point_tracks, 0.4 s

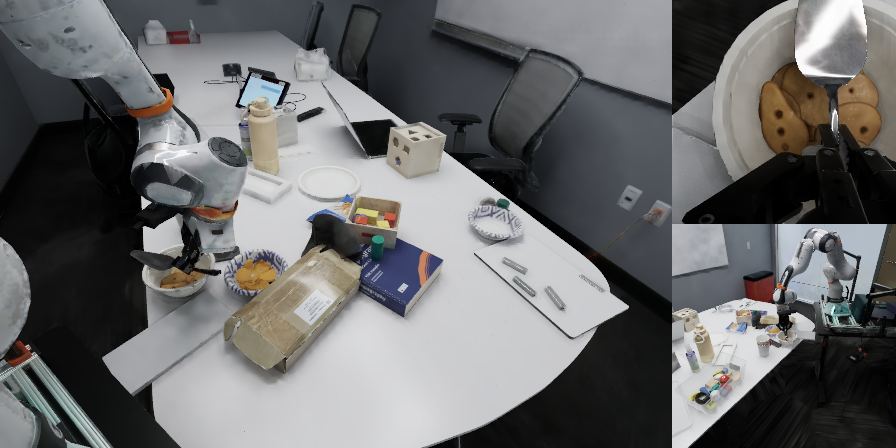R -333 98 807, -46 64 62, 27 -57 78, 8. Camera 639, 3 -79 -61
0: (200.0, 234.8, 0.733)
1: (184.6, 271.7, 0.796)
2: (191.8, 263.6, 0.818)

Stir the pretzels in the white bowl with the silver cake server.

0: (200.2, 237.3, 0.729)
1: (181.5, 278.9, 0.782)
2: (196.1, 262.7, 0.824)
